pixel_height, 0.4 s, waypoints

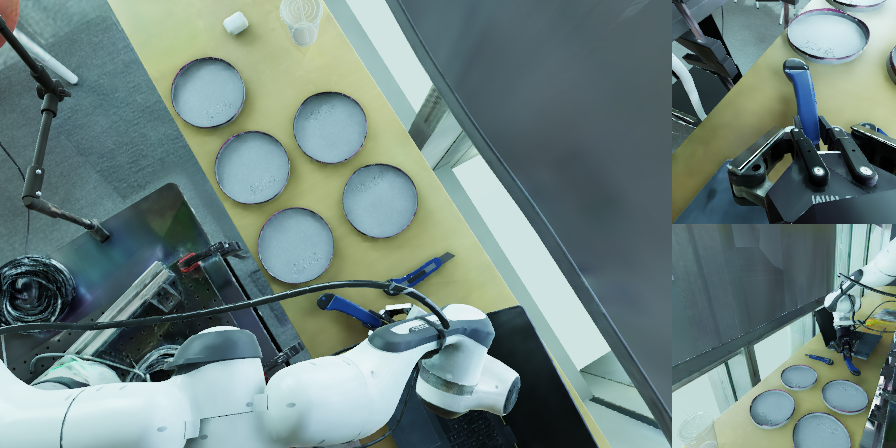R 77 1149 -51, -65 68 33, 48 3 88, 28. Camera 1185, 0 99 14, 100 0 0

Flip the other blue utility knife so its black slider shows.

R365326091446516499472
